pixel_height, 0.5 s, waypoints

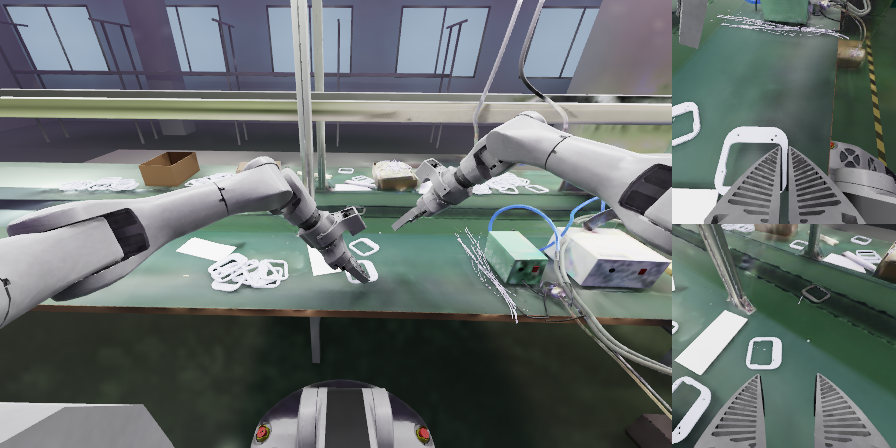R 217 420 735, -37 79 48, 79 0 62, 69. L 80 496 565, 56 82 14, 22 2 -98, 6. Base. Camera 551, 0 50 86, 100 -1 0

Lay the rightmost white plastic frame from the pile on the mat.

R404223131499501500501 L380281044500500500494 B500500500
